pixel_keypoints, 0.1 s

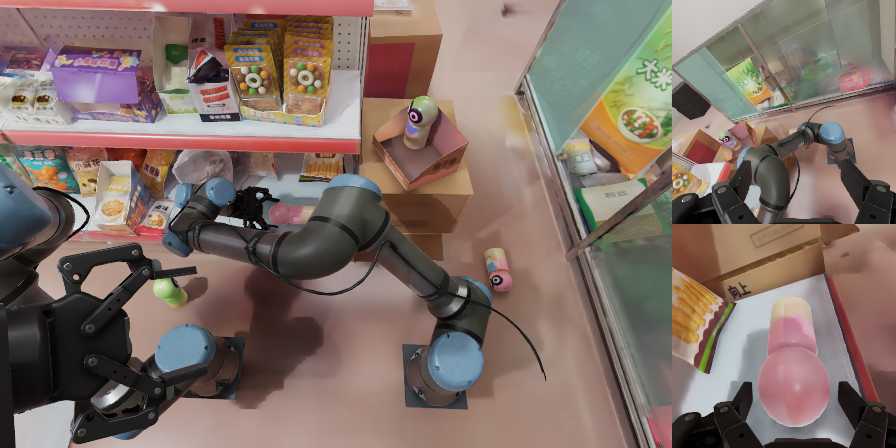R -194 -33 1218, 73 15 66, -2 98 -20, 85. L -130 90 352, 78 -6 63, 14 99 -8, 88. Camera 1239, 1 -51 -86

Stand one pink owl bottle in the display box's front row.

R415477507447462507445512506 L206693500372726500359557500
